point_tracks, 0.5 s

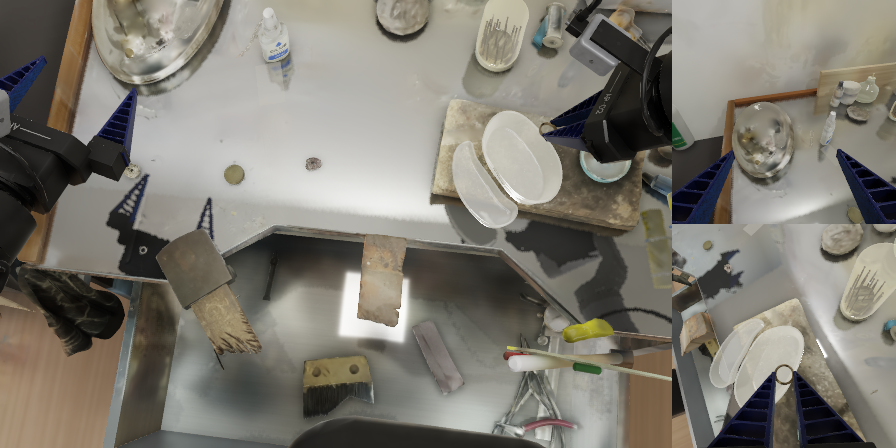R 242 -106 801, -56 5 83, 51 -76 39, 20. L -255 -146 734, 36 -82 44, 93 34 -13, 103. Camera 861, -3 -25 -97
0: (654.6, 108.6, 0.701)
1: (547.2, 141.1, 0.793)
2: (561.3, 115.7, 0.808)
10: (19.0, 173.7, 0.681)
11: (139.0, 99.2, 0.726)
12: (31.3, 61.2, 0.742)

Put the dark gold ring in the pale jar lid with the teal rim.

0: (698.5, 135.3, 0.722)
1: (594.7, 152.0, 0.821)
2: (604.8, 134.0, 0.829)
